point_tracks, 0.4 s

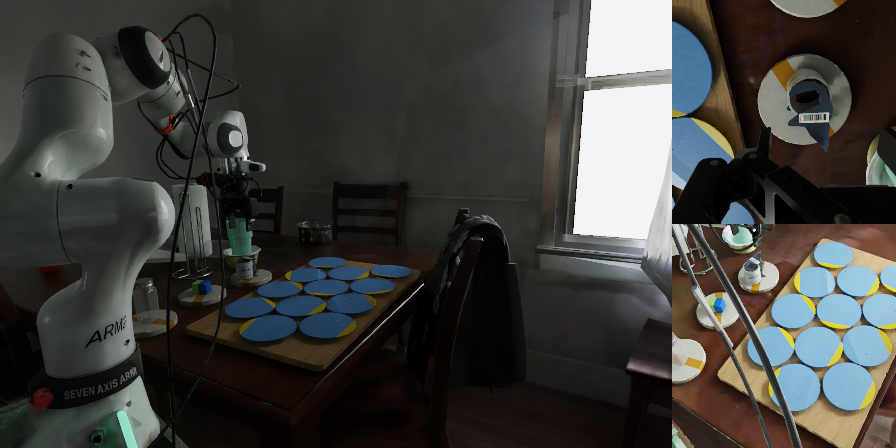R -289 16 1242, 5 98 20, -78 -9 62, 80. Camera 437, -4 -98 -21
0: (237.3, 190.0, 1.218)
1: (251.7, 230.8, 1.210)
2: (231.0, 227.6, 1.273)

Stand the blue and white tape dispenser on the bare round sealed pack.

0: (238.0, 190.0, 1.218)
1: (252.3, 230.8, 1.210)
2: (231.7, 227.6, 1.273)
